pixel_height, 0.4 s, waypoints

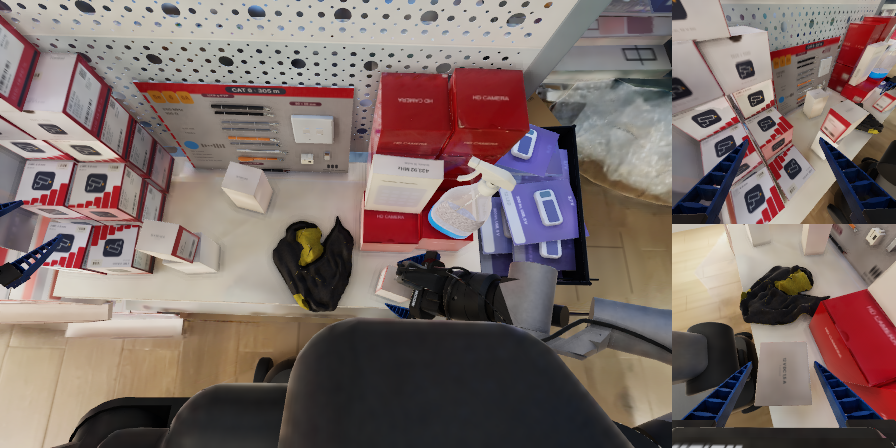R 133 767 85, -58 79 20, 33 0 94, 91. L -507 568 164, 55 42 73, 80 0 -60, 98. Camera 838, 0 96 28, 100 0 0

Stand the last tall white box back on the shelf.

R397284071500500500447 L035224270500500500501
